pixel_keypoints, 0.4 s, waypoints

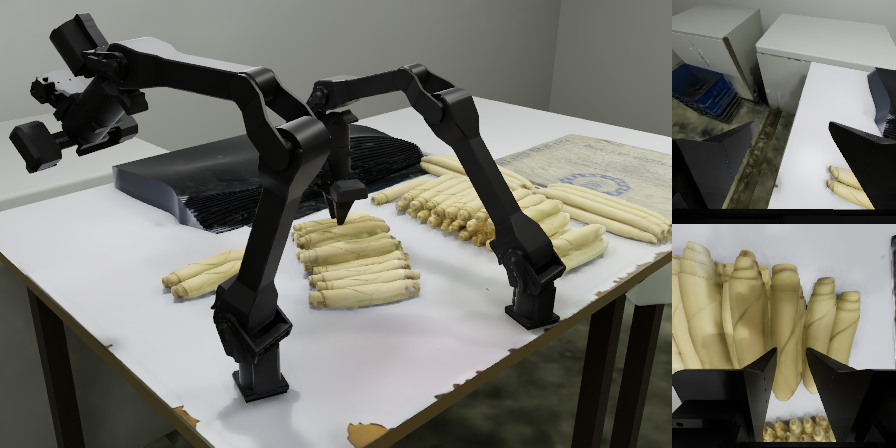R 3 -16 1413, 3 93 36, -35 -33 88, 33. L -410 -96 1064, -65 45 61, 50 -34 79, 86. Camera 604, 0 -92 -39

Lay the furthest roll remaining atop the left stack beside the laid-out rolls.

R501401495507495498499483495
